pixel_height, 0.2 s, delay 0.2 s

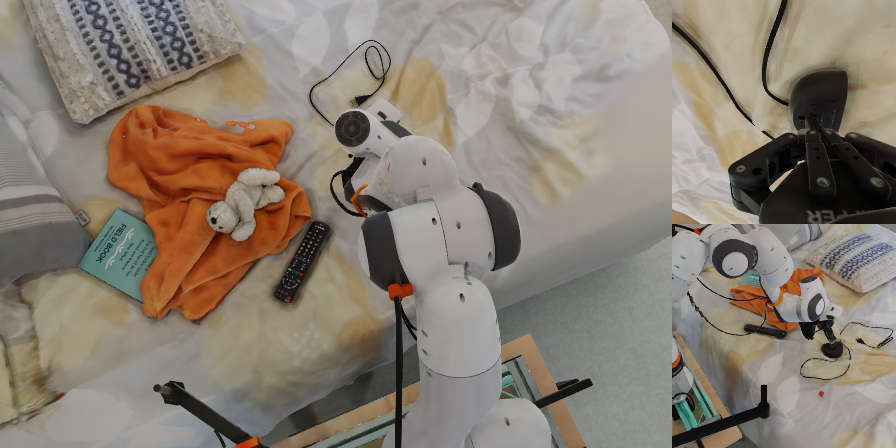R 99 1349 643, 20 92 33, -98 21 1, 0. Camera 1396, 0 95 31, 100 0 0

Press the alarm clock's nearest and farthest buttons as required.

R377151036499500500499
